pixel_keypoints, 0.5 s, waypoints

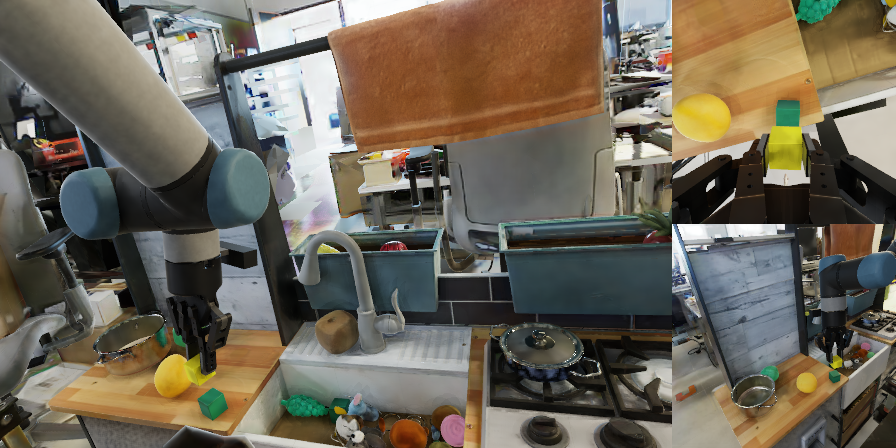R -200 197 611, 1 98 19, 78 12 -62, 28. Camera 428, -19 -93 -30

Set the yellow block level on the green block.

R365597512366706497374713525
